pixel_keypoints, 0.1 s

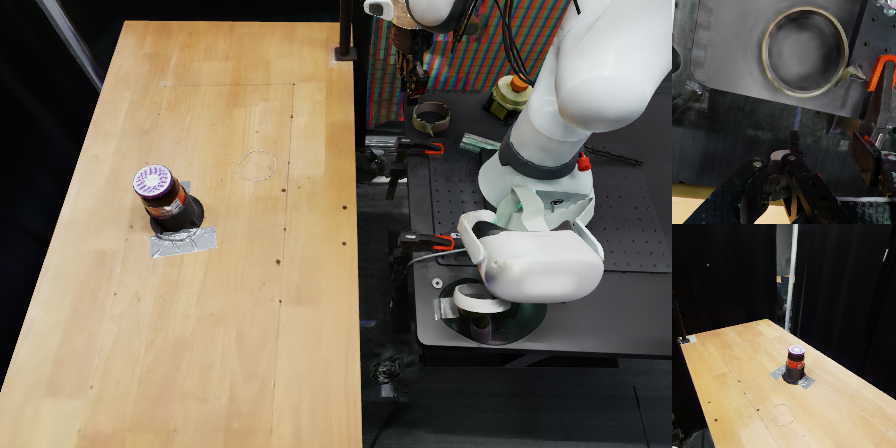R 154 -273 901, 9 56 82, 20 80 -57, 43. Camera 761, 1 -46 -89

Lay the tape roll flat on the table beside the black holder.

R584222539574288530584311534
